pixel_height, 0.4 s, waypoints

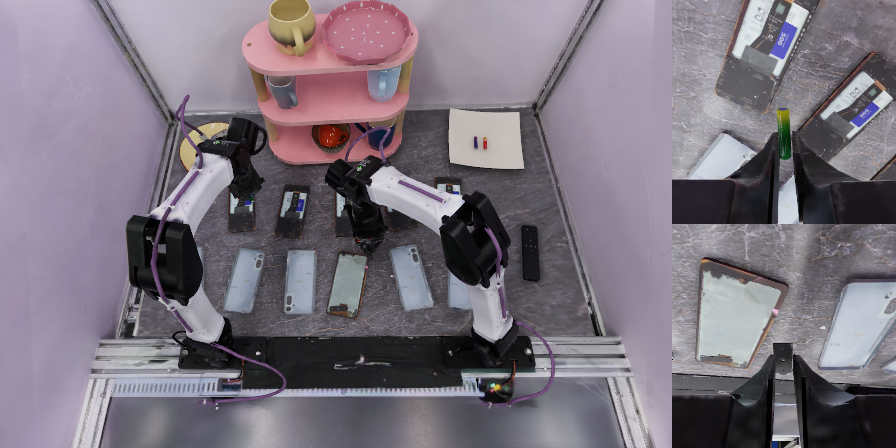R 39 904 401, 2 100 -1, 98 -1 18, 13. L -258 862 534, -23 90 37, 83 -1 55, 9. Camera 989, -4 89 46, 100 4 0

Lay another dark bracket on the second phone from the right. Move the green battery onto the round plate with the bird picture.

R397212082502497501487 L229147114508527501491
